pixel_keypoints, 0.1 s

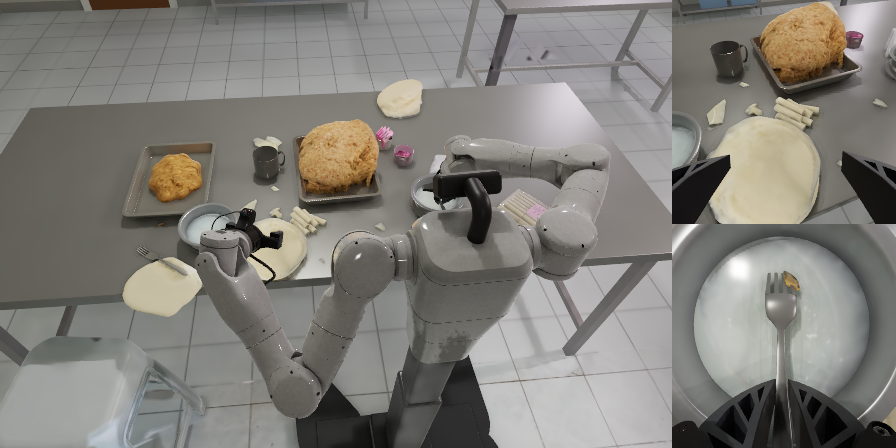R 350 -69 1484, -1 47 88, 100 -1 2, 9. L -192 18 1175, 21 -20 96, 97 18 -17, 90. Camera 1125, 0 -67 -75

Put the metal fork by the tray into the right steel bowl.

R613443505597472505610472505
